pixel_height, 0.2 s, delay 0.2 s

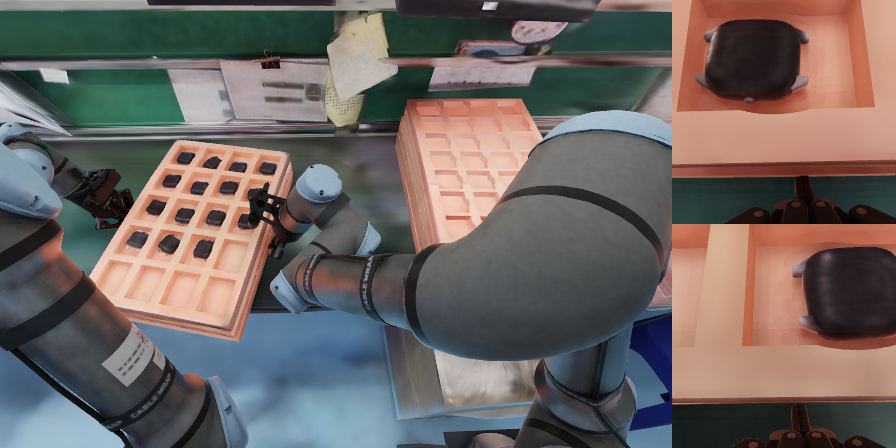R -150 736 406, -42 90 7, 17 0 99, 0. L -513 735 469, 43 90 -7, -17 0 -99, 0. Camera 768, 1 84 54, 100 -2 0

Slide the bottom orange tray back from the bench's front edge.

R274235035500493501500 L141222033500493499501
